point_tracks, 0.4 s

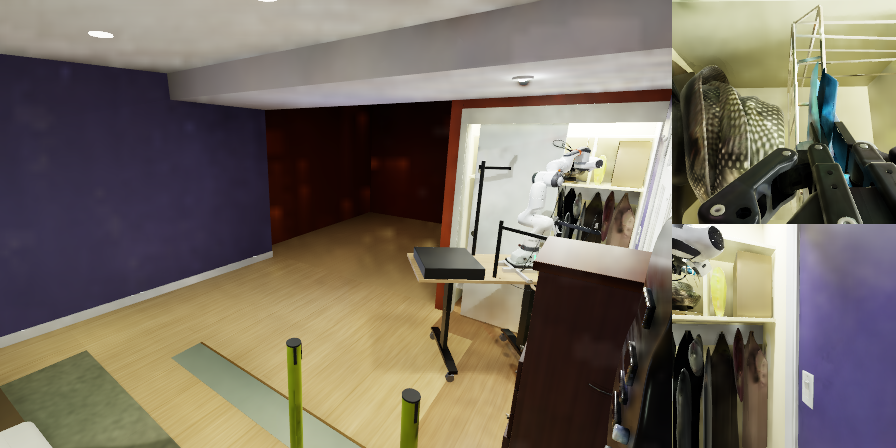R 2032 -551 2956, 6 -26 96, 0 -96 -26, 13. Camera 1067, 0 -96 -26
0: (581.2, 161.1, 2.841)
1: (572.2, 161.8, 2.961)
2: (572.9, 157.9, 2.952)

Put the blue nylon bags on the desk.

0: (582.0, 157.7, 2.806)
1: (571.7, 158.8, 2.925)
2: (572.0, 156.4, 2.921)
